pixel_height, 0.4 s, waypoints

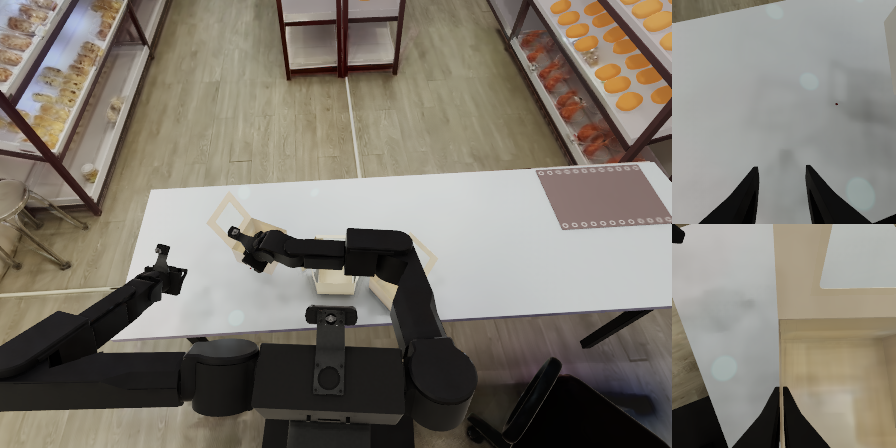R -271 1020 578, -55 80 24, 38 -2 92, 2. L -476 1037 543, 16 70 70, 98 0 -22, 33. Camera 1240, -1 83 56, 100 2 0

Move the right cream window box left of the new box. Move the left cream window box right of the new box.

R257273124498501499499 L179271202500500500501
